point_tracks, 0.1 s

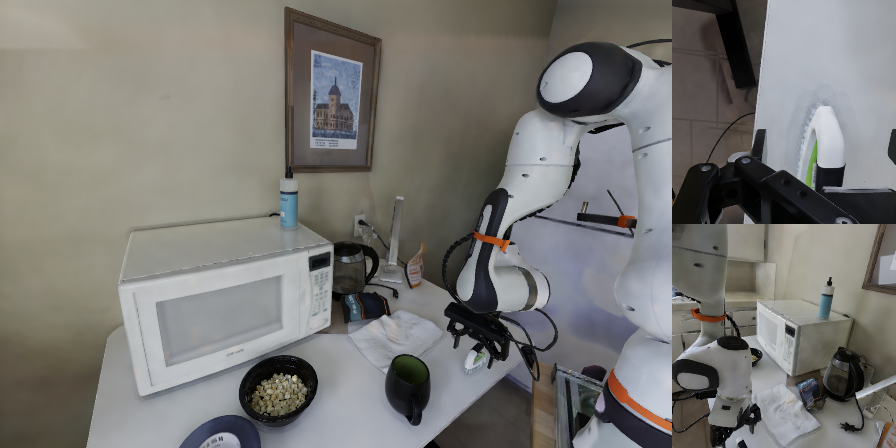R 378 371 750, -4 96 29, -67 -24 70, 88. Camera 606, 4 -96 -29
0: (480.5, 320.5, 0.715)
1: (492.8, 369.3, 0.712)
2: (453.0, 346.3, 0.788)

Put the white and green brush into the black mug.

0: (477.1, 324.4, 0.722)
1: (481.6, 368.5, 0.732)
2: (457.0, 353.8, 0.780)
